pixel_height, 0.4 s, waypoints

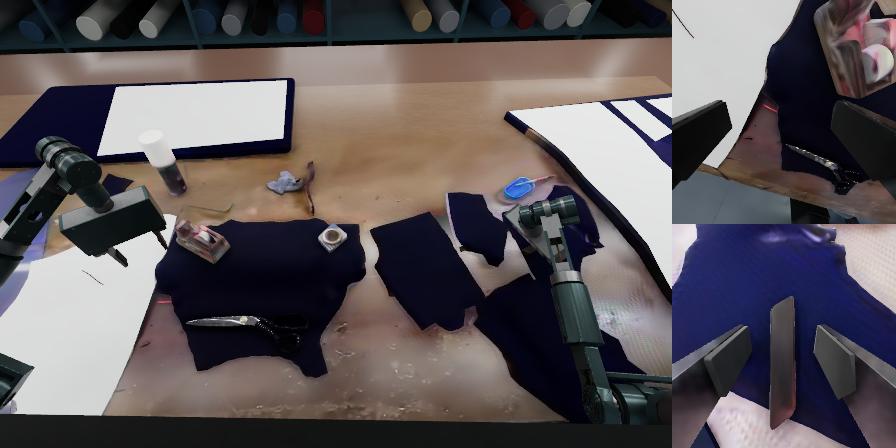R 559 725 499, 59 76 28, 42 1 -91, 52. L -432 602 394, 0 100 1, 85 0 52, 79. Base. Head 0 52. Camera 748, 0 79 62, 100 0 0

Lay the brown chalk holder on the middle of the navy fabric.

R540244019500500499498 L144252147500500500501
